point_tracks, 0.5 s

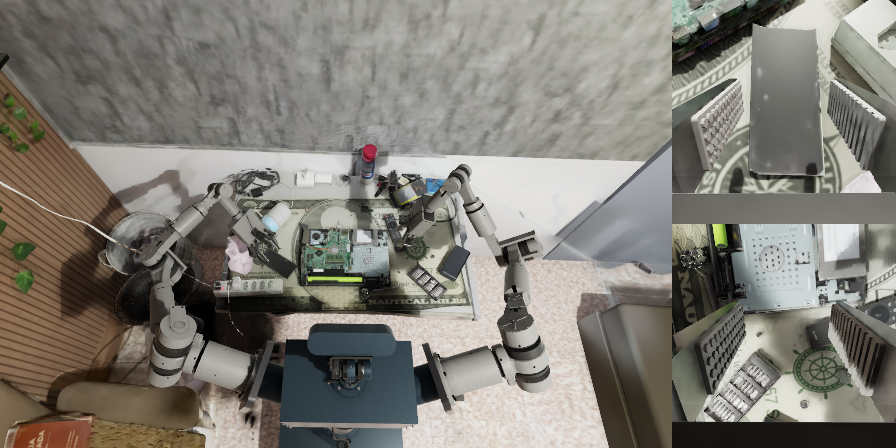R 224 45 1311, -31 47 83, 10 -85 52, 54. L -246 111 1416, 48 69 54, -55 72 -43, 54. Camera 1341, 1 -51 -86
0: (416.7, 220.3, 1.212)
1: (399.9, 246.0, 1.292)
2: (400.2, 227.8, 1.330)
10: (251.8, 231.8, 1.351)
11: (264.6, 260.8, 1.400)
12: (276.9, 246.1, 1.432)

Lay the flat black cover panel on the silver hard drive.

0: (416.7, 220.2, 1.212)
1: (399.9, 246.2, 1.292)
2: (400.2, 227.6, 1.331)
10: (252.0, 233.3, 1.360)
11: (264.1, 262.9, 1.407)
12: (277.7, 246.6, 1.442)
